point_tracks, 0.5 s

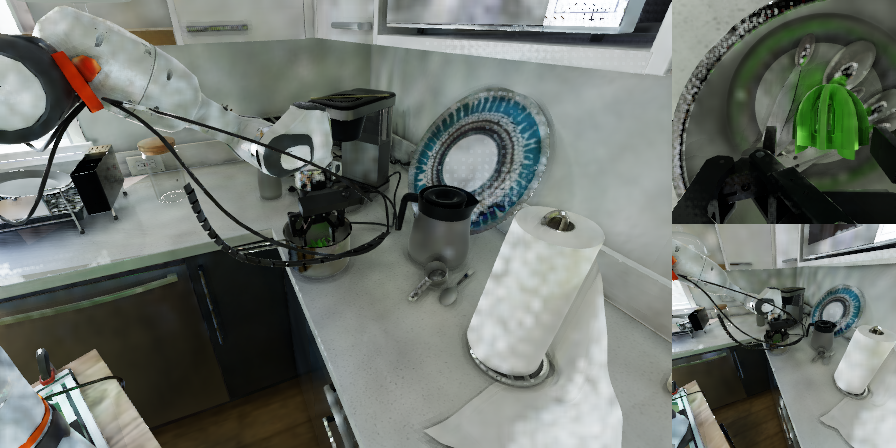R -45 47 857, 3 84 54, -94 21 -27, 70. Camera 549, -2 -85 -53
0: (315.9, 201.5, 0.792)
1: (335.2, 238.2, 0.869)
2: (301.9, 246.0, 0.845)

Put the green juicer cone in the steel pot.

0: (311.9, 154.8, 0.728)
1: (332.9, 199.4, 0.804)
2: (297.1, 206.5, 0.779)
